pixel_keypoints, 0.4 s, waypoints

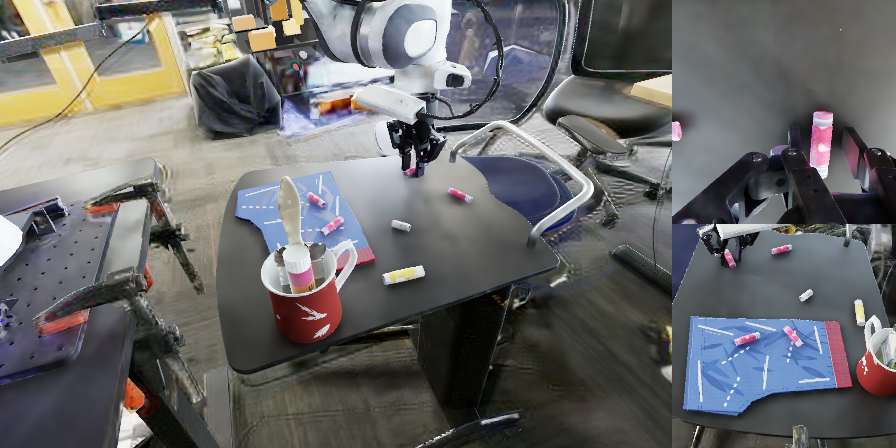R 162 -119 783, 7 79 61, -61 -44 65, 34. Camera 414, -9 -78 -61

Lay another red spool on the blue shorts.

R580332497580417512573412484
